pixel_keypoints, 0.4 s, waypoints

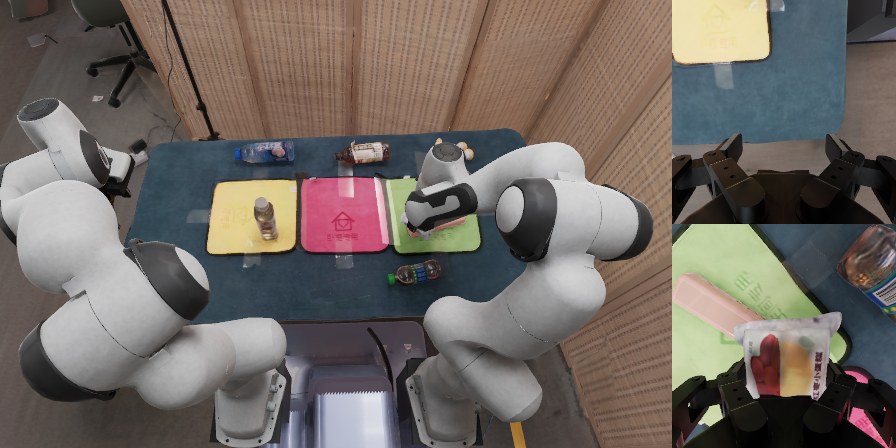R 257 -13 1251, -1 48 88, -64 67 -37, 72. L -523 -33 1001, -1 51 86, -2 86 -51, 85. Camera 1161, 0 -50 -86

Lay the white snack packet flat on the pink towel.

R537439550536463540530481549 L263436500280508500293454500
